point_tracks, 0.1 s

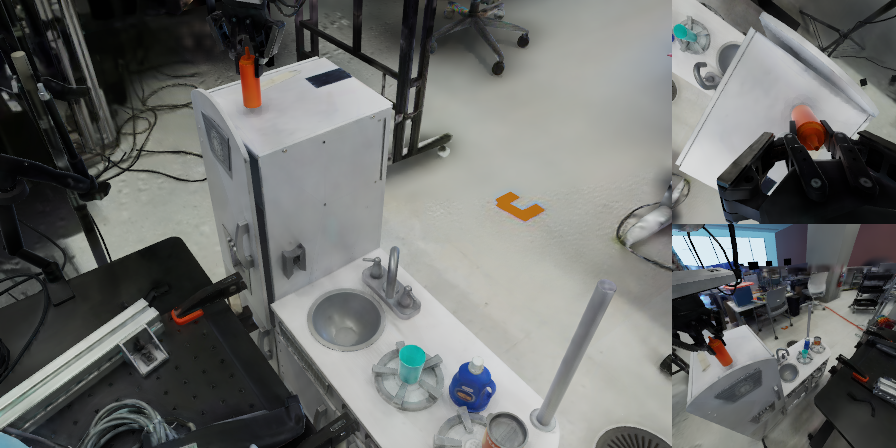R -156 -280 987, -4 79 61, -94 -23 24, 33. Camera 924, 0 -74 -67
0: (245.2, -1.1, 0.914)
1: (262.9, 70.8, 0.981)
2: (236.2, 66.0, 0.993)

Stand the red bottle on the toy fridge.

0: (245.8, -1.0, 0.914)
1: (255.6, 69.5, 0.985)
2: (245.4, 67.7, 0.990)
